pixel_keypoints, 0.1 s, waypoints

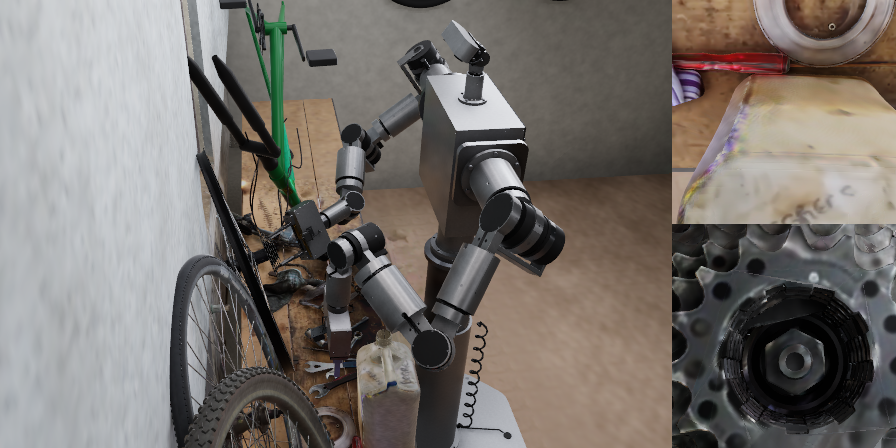R -151 66 1853, -70 44 -56, -37 -90 -25, 73. L -3 296 1566, -4 82 57, -11 -57 81, 78. Camera 1432, 0 -83 -56

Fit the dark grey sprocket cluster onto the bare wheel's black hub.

R471509499443553496435527502 L501639500497676500501723500
